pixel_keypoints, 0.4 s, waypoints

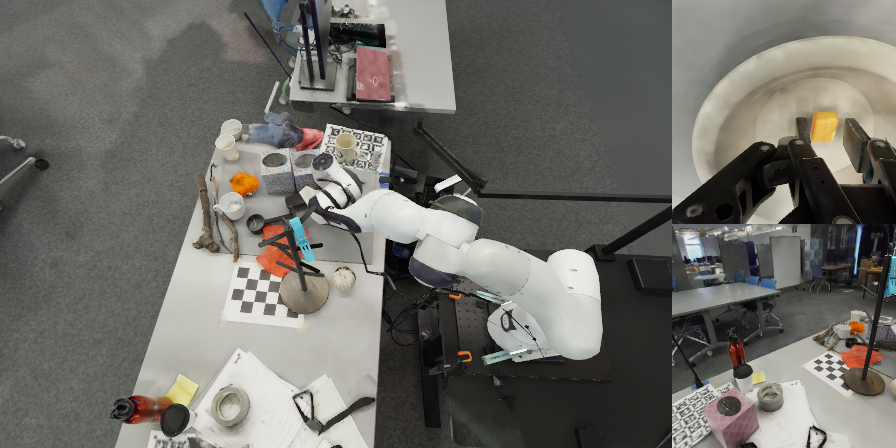R 9 -58 1407, 14 38 91, -51 -76 40, 30. Camera 1244, 0 -46 -89

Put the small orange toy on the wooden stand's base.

R498457500504481504501474496
